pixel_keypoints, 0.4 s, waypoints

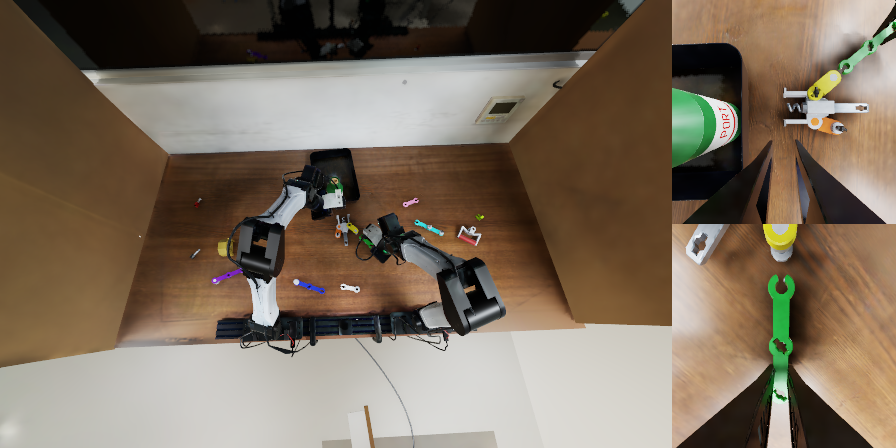R 159 100 915, -16 19 97, 70 -67 25, 14. L -21 -45 923, 49 26 83, 12 93 -36, 22. Camera 910, -1 -37 -93

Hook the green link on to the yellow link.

R553534500539541502543536498 L478468508496489507496478503
